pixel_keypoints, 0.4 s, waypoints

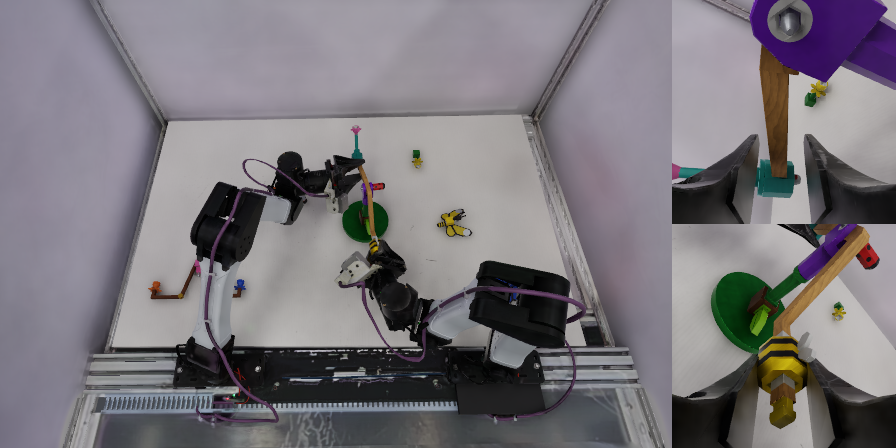R 94 57 942, -32 -77 55, 66 -60 -46, 34. L 62 -138 1030, 99 -14 5, 9 83 55, 33. Camera 968, -3 -48 -88

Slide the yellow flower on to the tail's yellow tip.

R561604500537541491543533508 L478429500525424491524414509
